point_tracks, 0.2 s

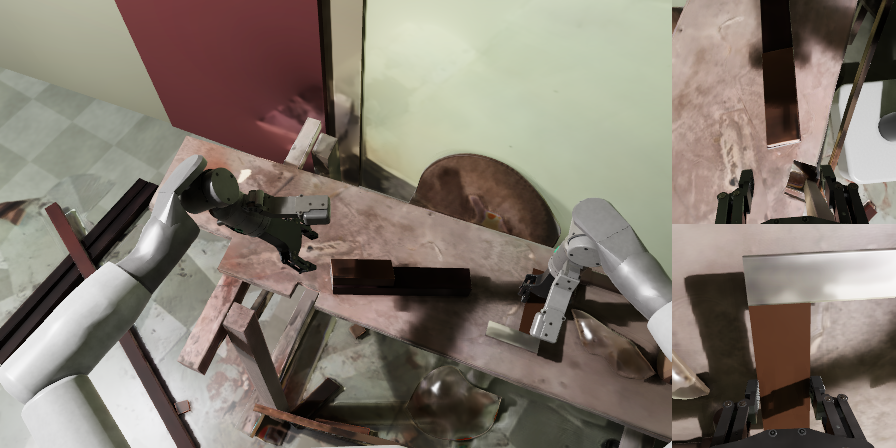R 398 152 1079, -1 52 86, -93 -32 18, 42. L -47 50 1014, 59 39 71, -3 89 -46, 57. Camera 1081, -2 -47 -88
0: (560.2, 274.6, 0.976)
1: (553.8, 306.8, 1.073)
2: (522.6, 295.8, 1.084)
10: (267.1, 225.9, 0.928)
11: (309.8, 270.0, 0.996)
12: (311.9, 232.1, 1.031)

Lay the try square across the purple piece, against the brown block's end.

0: (551.0, 268.3, 0.971)
1: (534.4, 296.9, 1.073)
2: (524.3, 293.7, 1.076)
10: (267.1, 226.0, 0.928)
11: (309.8, 270.3, 0.996)
12: (311.9, 232.1, 1.031)
